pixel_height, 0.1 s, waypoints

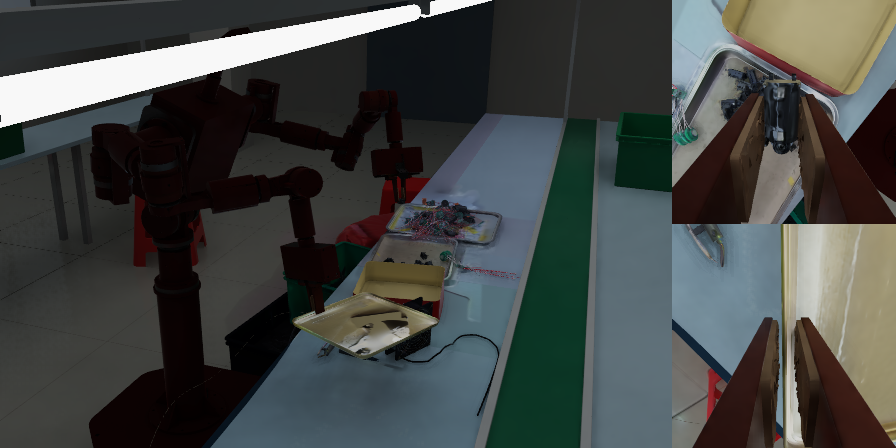R -41 697 1374, 16 97 -18, 65 -24 -72, 6. L 187 617 1915, 9 94 -33, -97 0 -26, 14. Camera 861, 0 34 94, 100 0 0

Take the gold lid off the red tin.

R308313165500507500494 L400197244500501500486
